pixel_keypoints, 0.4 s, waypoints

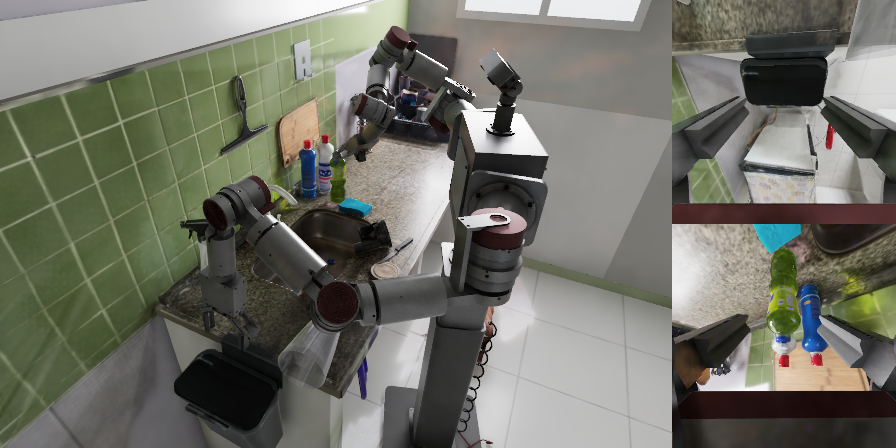R 35 -235 1561, -33 24 91, -88 27 -39, 78. L -242 254 934, -12 78 61, 88 37 -30, 81. Camera 1040, 0 -83 -56

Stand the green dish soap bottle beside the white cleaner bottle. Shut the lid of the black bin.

R523385495523399497497409494 L389617500411687499373655501
